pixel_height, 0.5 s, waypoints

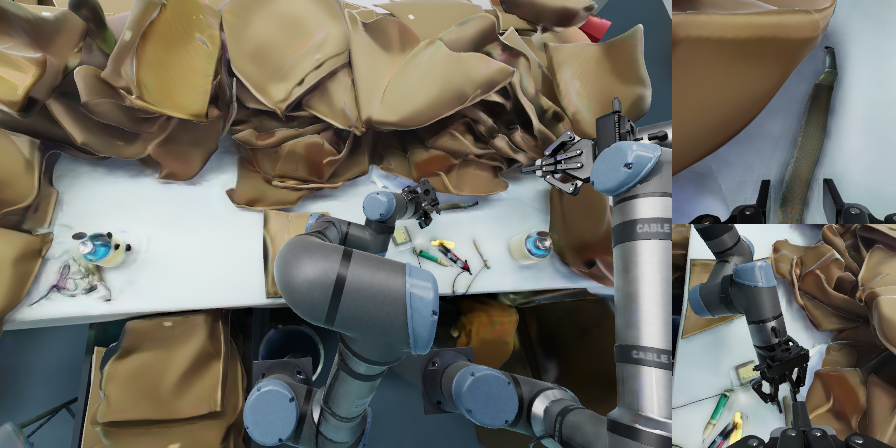R 418 596 300, -62 77 15, 7 -14 99, 0. L 319 965 352, 63 73 26, 37 0 -93, 39. Camera 988, 3 96 29, 100 -3 0

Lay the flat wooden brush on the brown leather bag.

R529171392500500500500 L425209010500500500501
